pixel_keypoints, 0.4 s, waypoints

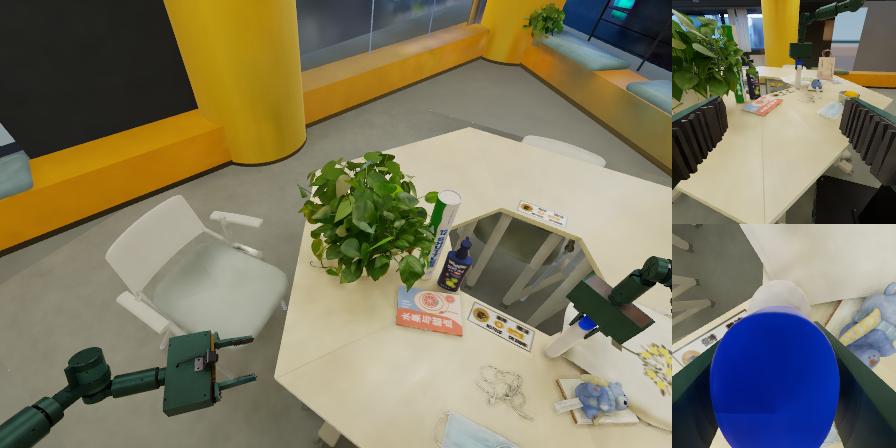R 680 288 885, 7 66 75, 45 65 -61, 36. L -197 302 719, 96 -12 25, 26 70 -66, 80. Base. Camera 1003, 0 -69 -73

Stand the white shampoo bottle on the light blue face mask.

R771623488743649476749658501 L356718500415732503411671497 B500500500
